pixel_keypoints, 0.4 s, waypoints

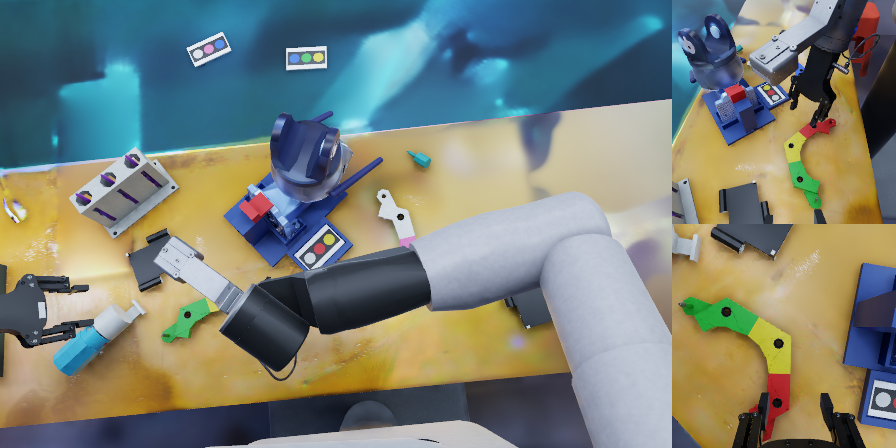R -121 121 788, -17 8 98, 59 -79 17, 48. L -342 109 698, 73 0 68, 23 94 -25, 40. Camera 854, -6 -25 -97

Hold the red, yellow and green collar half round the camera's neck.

R414638503399658502429600503 L132638499235658495231587496
